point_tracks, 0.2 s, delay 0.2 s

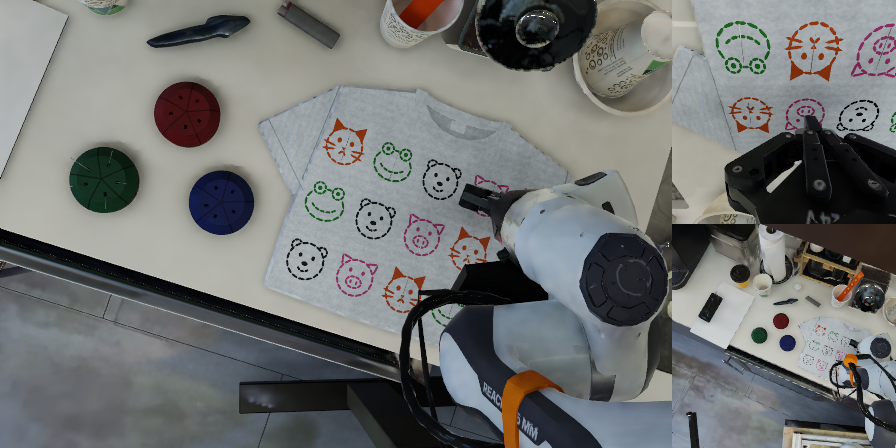R 197 -29 842, -6 -21 98, -94 -33 -13, 2. Camera 1010, 15 -1 -99
0: (525.7, 220.3, 0.725)
1: (501.4, 203.9, 0.843)
2: (485.5, 198.1, 0.840)

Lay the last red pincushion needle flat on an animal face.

0: (523.1, 229.5, 0.735)
1: (498.3, 210.6, 0.853)
2: (484.0, 205.4, 0.850)
